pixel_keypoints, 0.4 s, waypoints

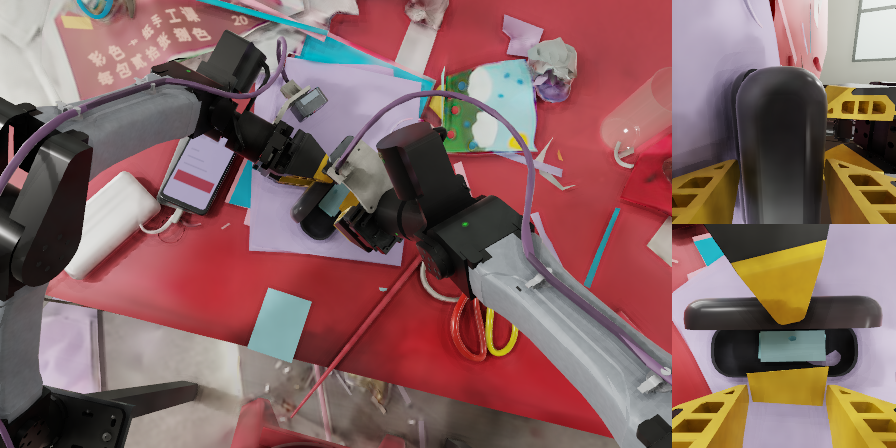R 31 -28 698, -45 -15 88, 63 -75 20, 44. L -20 -65 724, 86 46 22, 27 -3 -96, 50. Camera 736, 2 -25 -97

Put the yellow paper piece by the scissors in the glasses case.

R577486495509493496537443494 L407361500491423503480432497
